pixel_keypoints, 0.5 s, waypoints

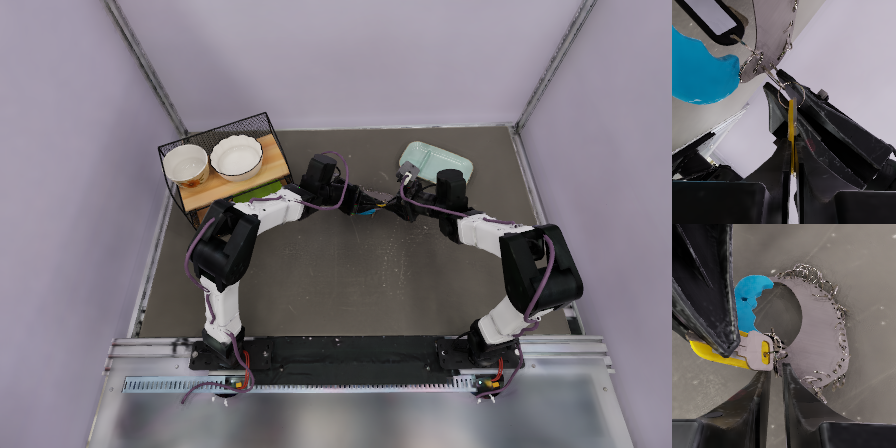R 145 -54 1000, -79 -24 57, 52 -75 41, 10. L 108 -55 971, 84 3 53, 25 -91 -34, 4. Camera 960, -3 -49 -87

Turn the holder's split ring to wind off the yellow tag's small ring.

R594486500551476501555467498 L503465500541465502540474499
